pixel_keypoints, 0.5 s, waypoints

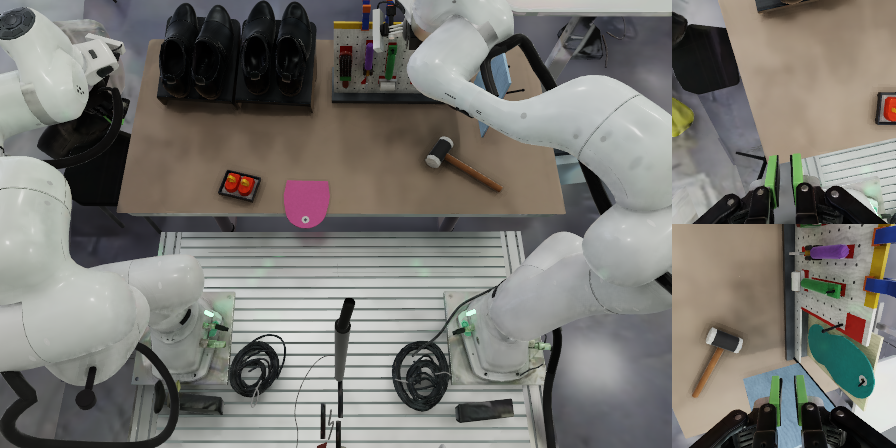R 197 -368 1054, 9 3 100, 0 -100 3, 10. L -497 -241 1090, 2 22 98, 99 16 -6, 10. Camera 1175, 0 -39 -92

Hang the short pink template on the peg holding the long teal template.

R549329479548341483548315473 L254303500287343500276340500
